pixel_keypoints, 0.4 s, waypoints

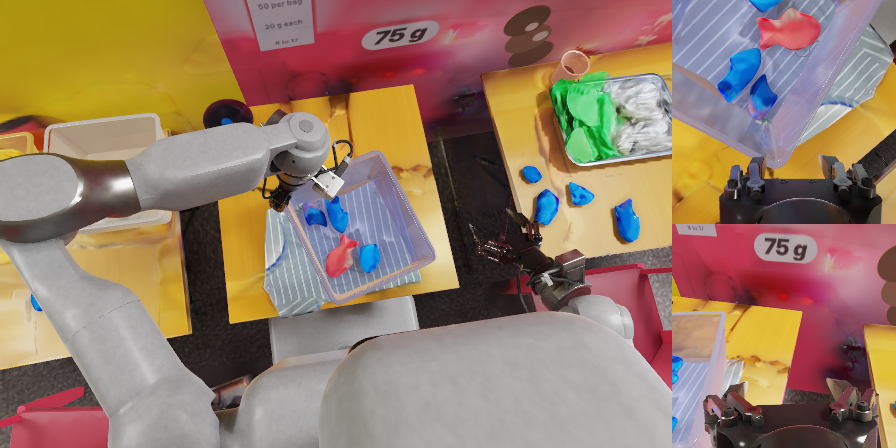R 329 -12 894, -31 -59 75, 92 -38 8, 88. L -110 -57 936, -18 24 95, -54 79 -30, 57. Camera 1129, 0 -23 -97

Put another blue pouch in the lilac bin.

R688546500629507500676477500 L381457499389514496397463501
